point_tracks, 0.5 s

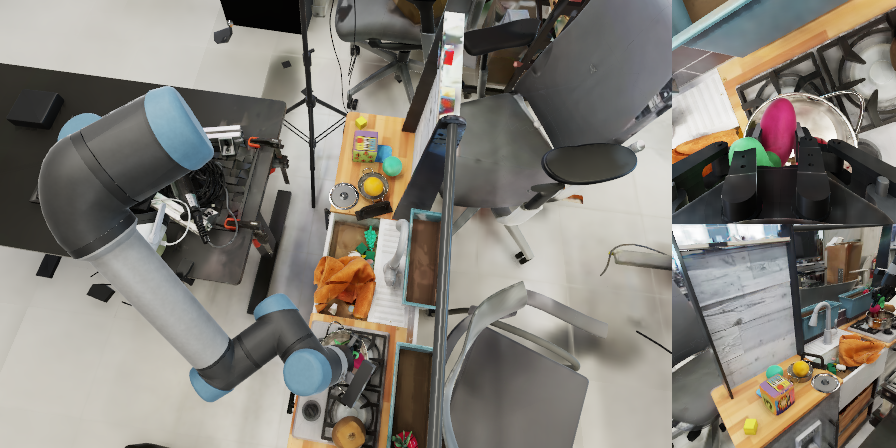R 38 325 886, 32 24 92, -50 86 -6, 25. Camera 1190, 0 -36 -93
0: (336.1, 363.0, 0.776)
1: (356.3, 349.6, 0.887)
2: (347.2, 365.9, 0.884)

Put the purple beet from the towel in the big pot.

0: (339.2, 361.4, 0.802)
1: (353.2, 352.6, 0.915)
2: (349.5, 359.9, 0.913)
